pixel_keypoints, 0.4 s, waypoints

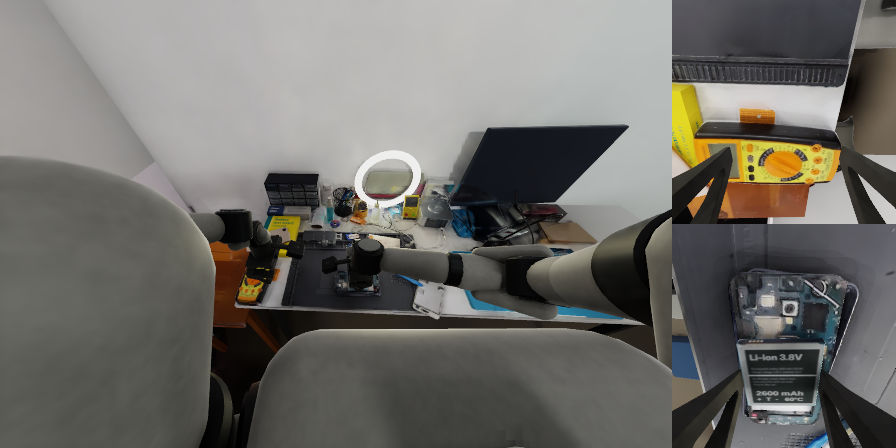R 69 180 641, 1 72 70, -3 -70 72, 58. L -194 132 597, 1 70 71, -1 71 -70, 82. Base. Camera 617, -1 -70 -71

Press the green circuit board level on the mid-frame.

R524550501523603495519565508 L424528500431591495439543505
